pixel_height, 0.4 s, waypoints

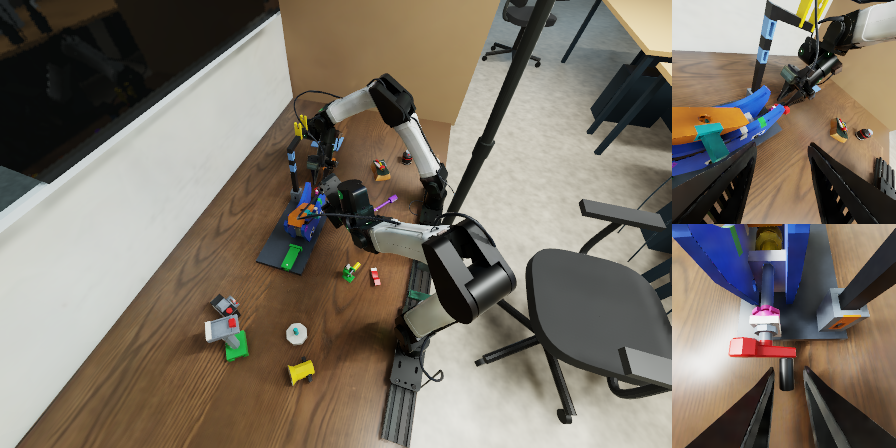R -60 739 771, -21 77 -61, -95 -1 31, 30. L 1 614 577, -30 42 86, 80 -38 46, 52. Camera 782, 0 79 62, 100 0 0

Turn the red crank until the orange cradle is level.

R320186035499500498499 L336198169500500500501
